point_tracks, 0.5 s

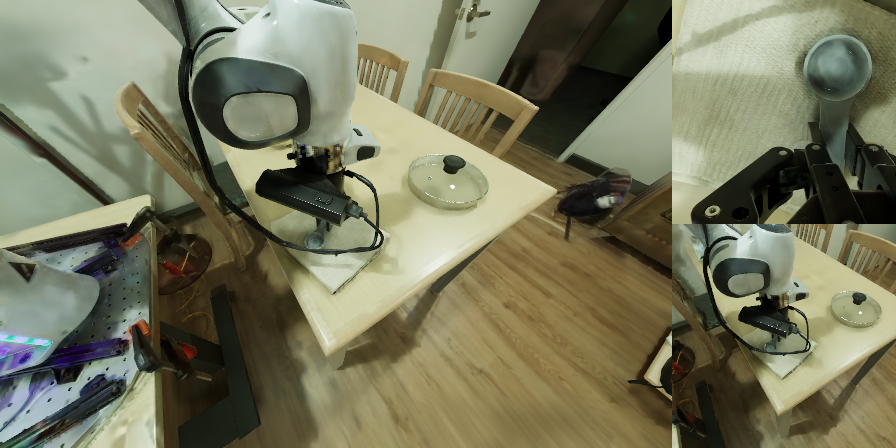R -25 -2 468, -2 61 79, -91 -33 23, 19. Camera 405, 0 -62 -78
0: (323.4, 181.8, 0.373)
1: (332.8, 226.2, 0.463)
2: (316.9, 220.3, 0.472)

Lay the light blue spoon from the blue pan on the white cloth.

0: (323.0, 184.2, 0.372)
1: (330.1, 227.0, 0.464)
2: (321.8, 224.2, 0.469)
